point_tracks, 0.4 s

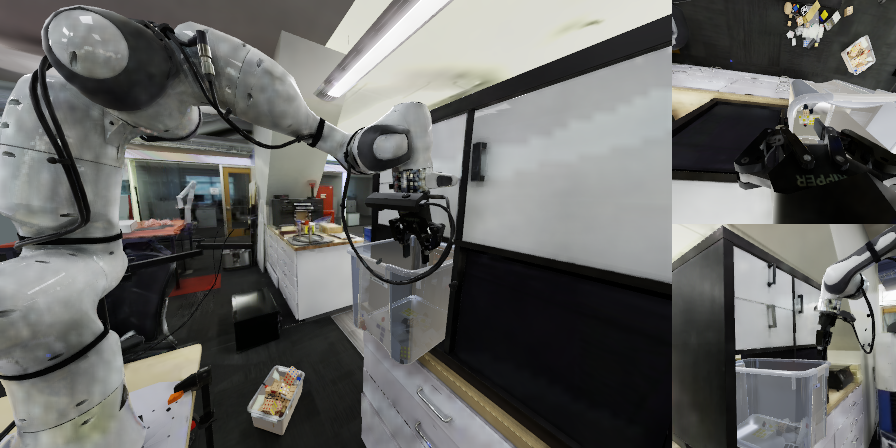R 203 82 515, 15 95 26, -56 -14 82, 50. Camera 523, 1 -99 -15
0: (413.5, 210.5, 0.483)
1: (428.4, 260.2, 0.486)
2: (404.2, 252.8, 0.543)

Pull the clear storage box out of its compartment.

0: (419.8, 208.5, 0.486)
1: (435.4, 257.6, 0.489)
2: (410.3, 250.7, 0.546)
